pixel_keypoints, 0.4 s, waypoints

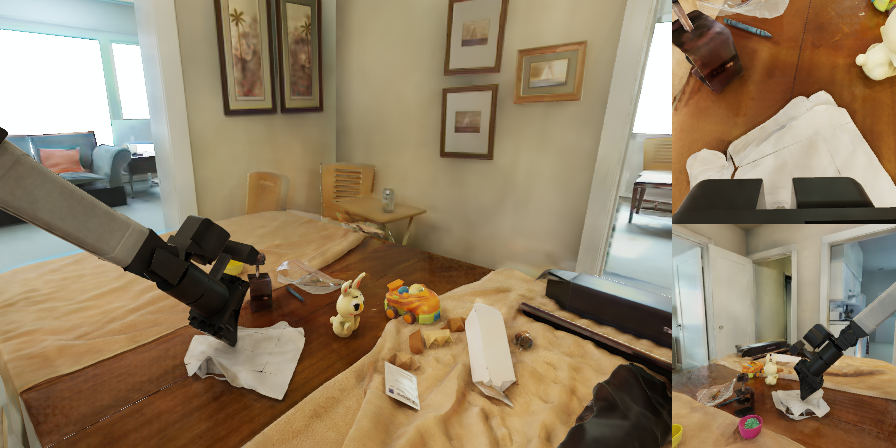R -188 211 696, 35 54 77, 85 15 -50, 0. Camera 437, 0 -96 -29

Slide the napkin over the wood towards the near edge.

R318666421363709422371715419
